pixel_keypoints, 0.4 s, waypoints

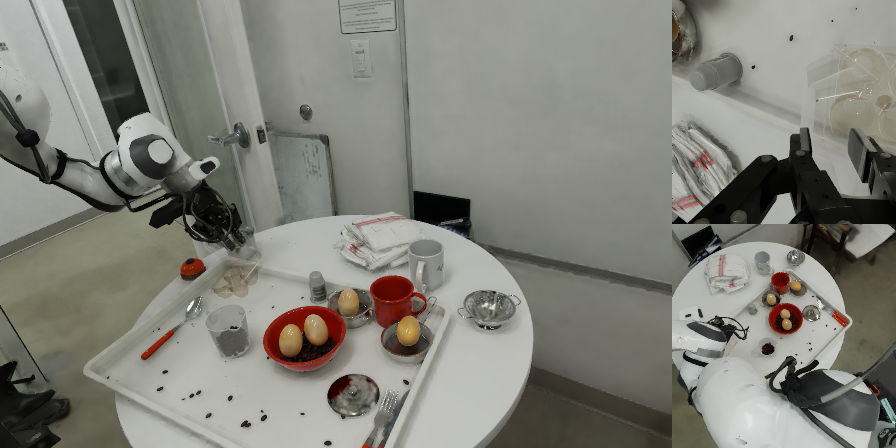R -238 45 999, 53 75 39, -81 32 49, 30. Camera 620, -13 -88 -46

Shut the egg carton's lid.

R365475513403530516397534501
